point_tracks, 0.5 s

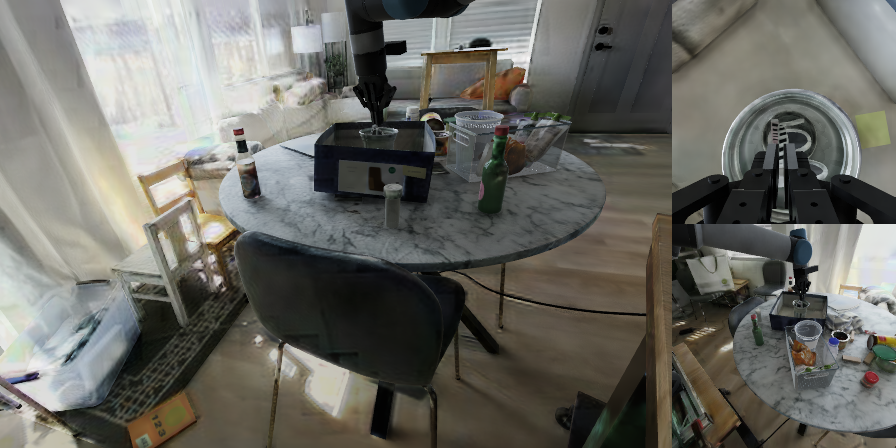R 105 -272 826, 20 79 57, 65 34 -69, 4. Camera 334, -7 -87 -49
0: (370.7, 66.6, 0.757)
1: (373.8, 116.6, 0.834)
2: (380.6, 117.7, 0.817)

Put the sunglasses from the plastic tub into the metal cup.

0: (370.7, 70.1, 0.760)
1: (374.3, 119.7, 0.836)
2: (380.0, 120.6, 0.822)
